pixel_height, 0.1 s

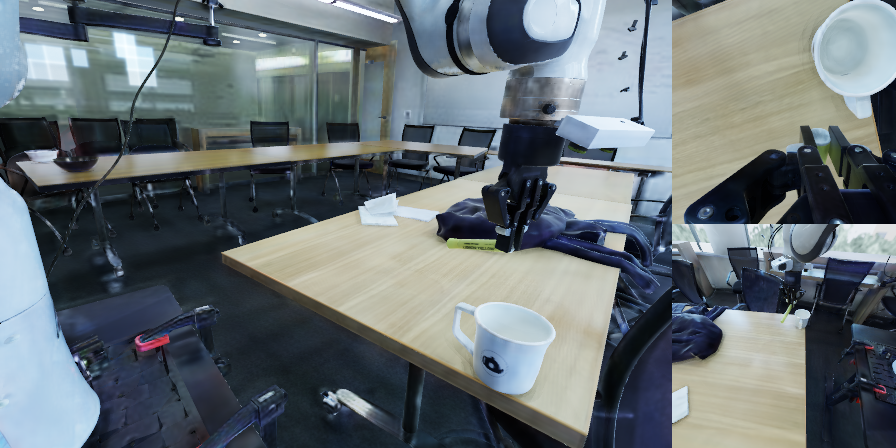R 257 175 471, -2 100 1, -87 -1 -49, 18. Camera 345, 1 31 95, 100 -3 0

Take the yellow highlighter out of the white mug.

R500258129511501506483
